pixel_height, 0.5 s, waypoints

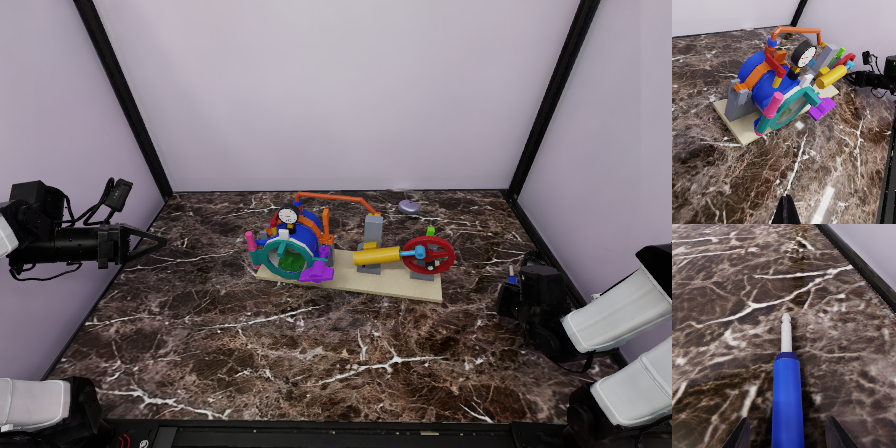R 398 614 473, 26 53 81, 95 2 -32, 44. L -338 413 444, 83 37 41, 54 -41 -73, 0. Camera 634, -1 65 76, 100 2 0

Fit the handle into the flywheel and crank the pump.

R514284022504500499501 L159242221500500500500
